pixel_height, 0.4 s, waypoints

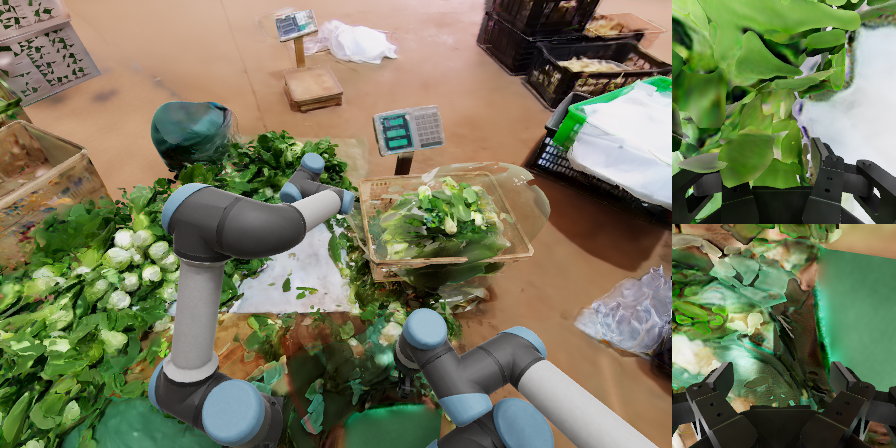R 160 863 228, 0 100 0, -17 0 -99, 85. L -176 915 823, -33 94 8, 55 26 -80, 49. Camera 987, -1 77 64, 100 1 0

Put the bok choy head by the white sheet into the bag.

R402371124500500500501 L294215064507502506501
